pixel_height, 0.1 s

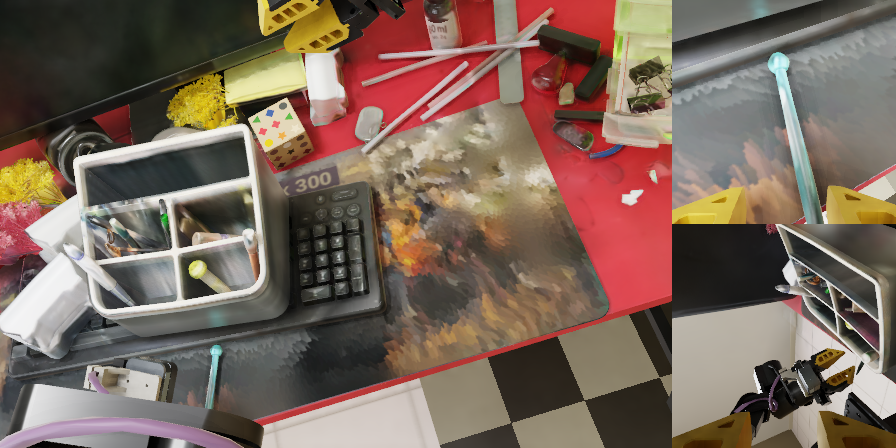R -163 438 450, -85 45 -26, 44 89 9, 22. L -348 689 195, 16 72 68, 97 2 -26, 28. Camera 735, -22 84 49, 97 26 0

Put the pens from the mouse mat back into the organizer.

R283029296500500500501 L185416047502500495499
